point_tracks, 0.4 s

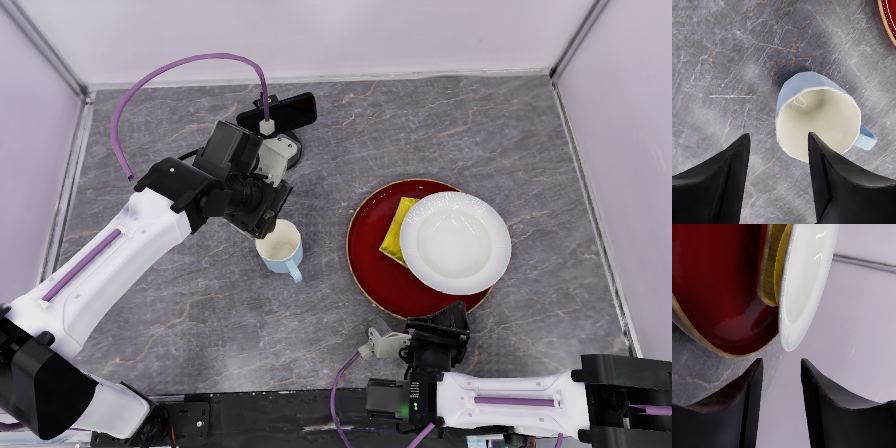R 204 155 764, 17 -67 72, 5 -73 -68, 30. L -132 -12 764, 27 1 96, 81 53 -24, 45. Camera 848, -1 -39 -92
0: (455.2, 376.1, 0.677)
1: (450.0, 321.1, 0.782)
2: (456.8, 304.1, 0.747)
10: (224.2, 215.0, 0.649)
11: (274.6, 226.7, 0.757)
12: (245.6, 207.1, 0.772)

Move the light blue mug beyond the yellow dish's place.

0: (455.6, 376.7, 0.677)
1: (450.3, 322.1, 0.782)
2: (457.1, 304.6, 0.747)
10: (227.9, 221.6, 0.671)
11: (276.3, 232.4, 0.779)
12: (247.8, 213.0, 0.794)
